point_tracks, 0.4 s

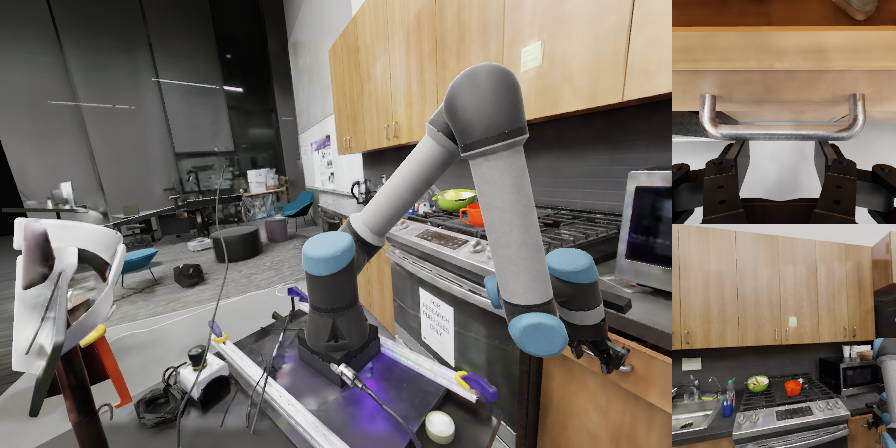R 593 314 619, 47 82 32, 33 18 -93, 45. Camera 551, -10 -97 -21
0: (583.1, 322.9, 0.580)
1: (575.4, 350.6, 0.650)
2: (609.6, 368.7, 0.589)

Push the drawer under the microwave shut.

0: (588.1, 321.3, 0.586)
1: (580.4, 348.5, 0.656)
2: (615.0, 366.0, 0.596)
